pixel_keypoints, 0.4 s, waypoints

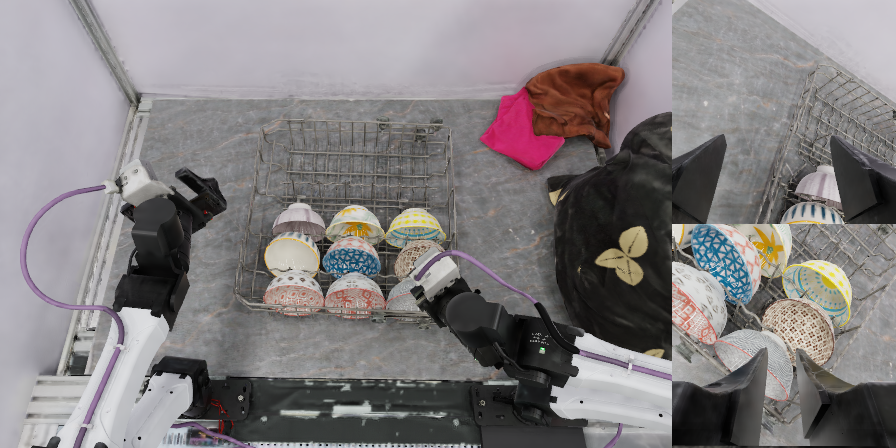R 158 98 852, -43 -52 74, 77 -64 -1, 26. L -259 -53 881, -16 -71 68, 85 -45 -27, 85. Camera 978, -2 -48 -88

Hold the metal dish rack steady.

R598673504541632499552602497 L354529500
